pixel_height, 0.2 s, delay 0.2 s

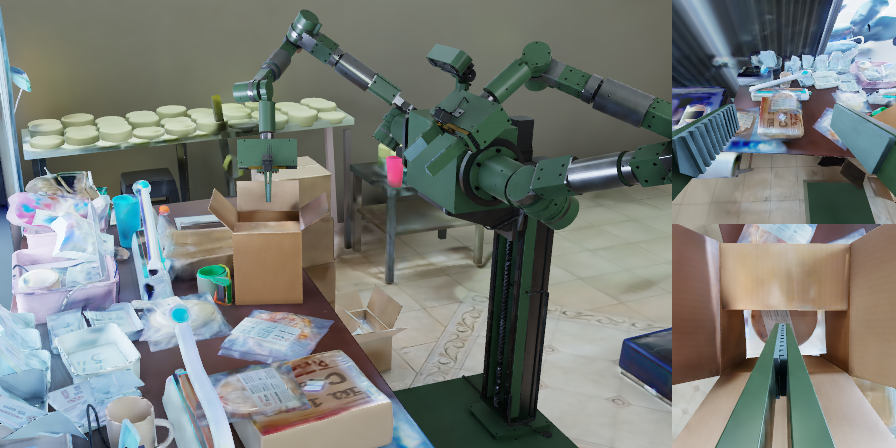R -176 618 1898, 2 93 -38, -100 0 -6, 0. L 155 363 1332, -74 62 -27, -36 -2 93, 86. Camera 868, 0 34 94, 100 0 0

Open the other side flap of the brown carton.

R268207226490500499500 L422160505
